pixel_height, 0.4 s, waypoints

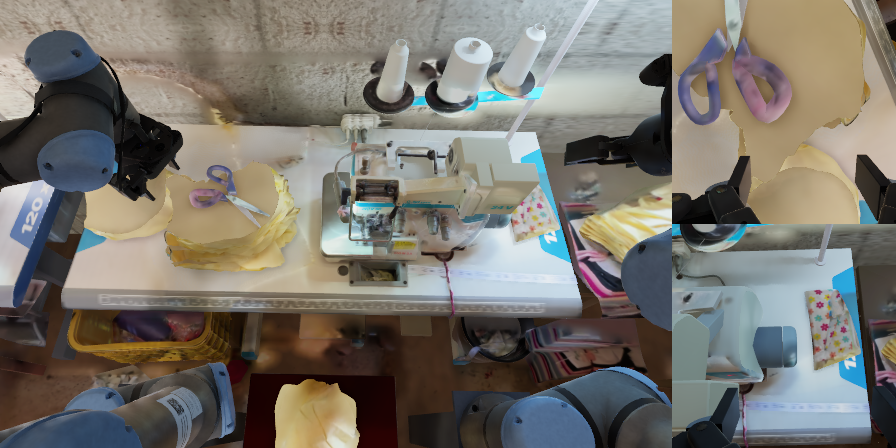R 398 479 355, 1 89 46, 100 0 -3, 87. L -331 650 423, 3 100 5, -46 6 -88, 72. Camera 866, 1 89 45, 100 -1 0

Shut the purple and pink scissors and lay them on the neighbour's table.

R597160386500500500501 L191159290495520502501
